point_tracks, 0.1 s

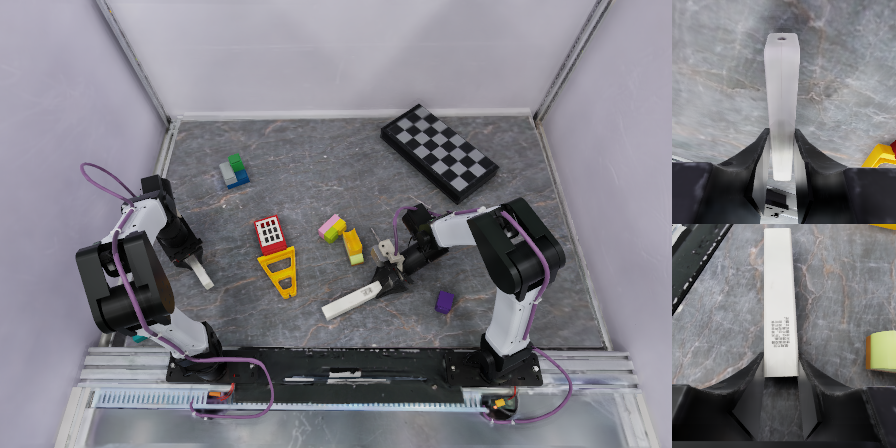R 96 155 980, -81 55 19, -40 -77 50, 29. L -349 90 996, -6 40 92, 80 -53 28, 20. Camera 953, -3 -49 -87
0: (418.3, 261.9, 0.957)
1: (380.6, 297.3, 0.968)
2: (371.4, 280.0, 0.992)
10: (178.9, 243.6, 0.886)
11: (200.5, 256.5, 1.001)
12: (185.7, 265.5, 0.990)

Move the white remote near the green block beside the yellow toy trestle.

0: (421.3, 261.1, 0.952)
1: (377.6, 286.7, 0.980)
2: (373.5, 272.2, 0.999)
10: (179.2, 240.2, 0.866)
11: (201.3, 255.2, 0.979)
12: (190.4, 260.6, 0.974)
